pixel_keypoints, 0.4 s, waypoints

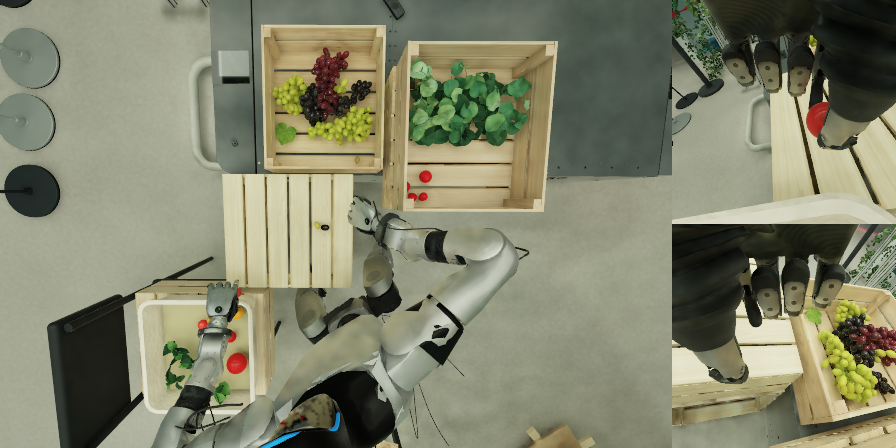R 79 -26 712, 17 2 99, -92 -36 17, 45, tips -18 63 142, -18 126 146, -20 81 88, -31 82 80, -48 89 77. L -286 197 746, 7 3 100, -8 -100 4, 25, tips 7 74 141, 5 114 141, 11 84 89, 24 88 82, 39 94 78. Camera 987, 0 10 -99

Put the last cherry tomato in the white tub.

R526481500541493499517479501t500500500i500499500r500500500 L354675523376646519378656519i500500500l500500500
